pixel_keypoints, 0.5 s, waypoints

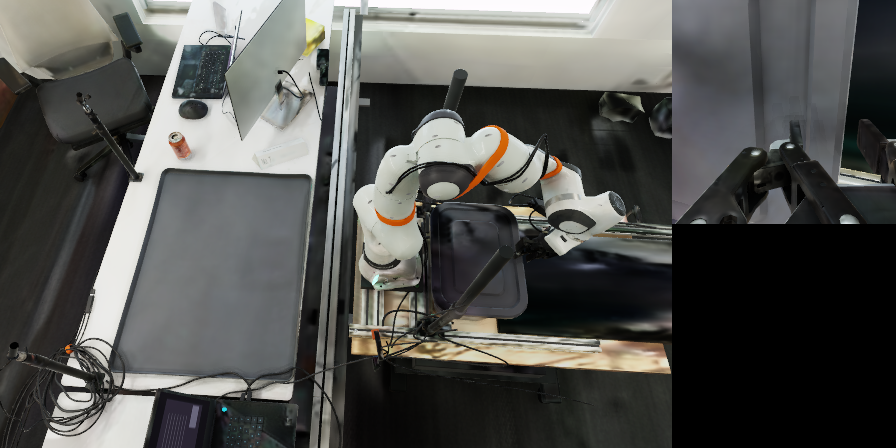R 586 102 1354, -33 44 84, 94 21 25, 46. Camera 1481, 0 -46 -89

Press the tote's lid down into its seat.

R711516475676536481691542476
